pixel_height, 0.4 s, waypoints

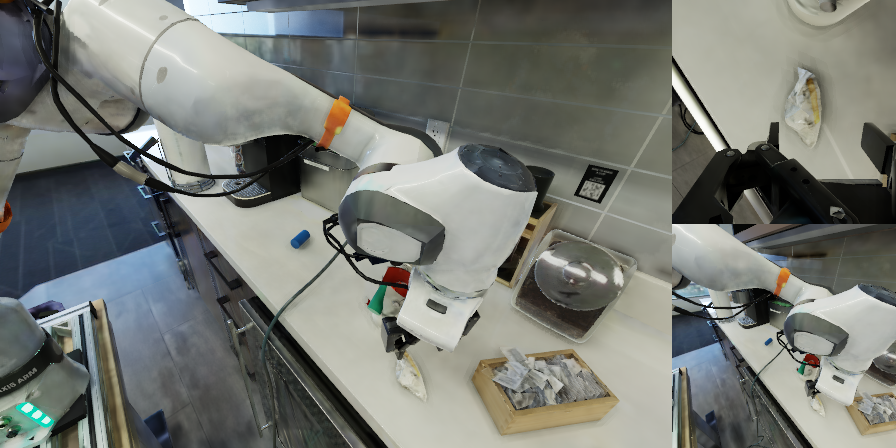R 140 429 293, 0 99 16, 98 -3 22, 67. Camera 521, 1 54 84, 100 -1 0

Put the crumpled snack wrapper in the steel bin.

R416363064502499505501
